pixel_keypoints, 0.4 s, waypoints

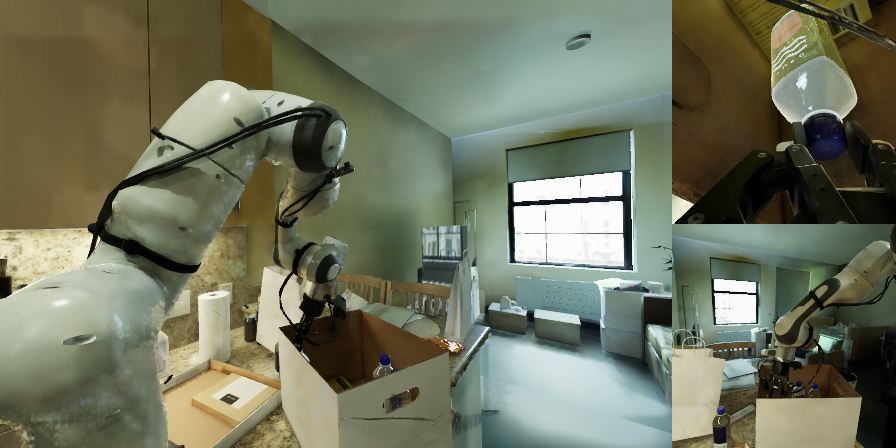R -118 370 812, -35 94 1, -4 0 -100, 35. Camera 574, -2 -100 0

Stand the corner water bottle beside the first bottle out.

R477609503465661497461669508
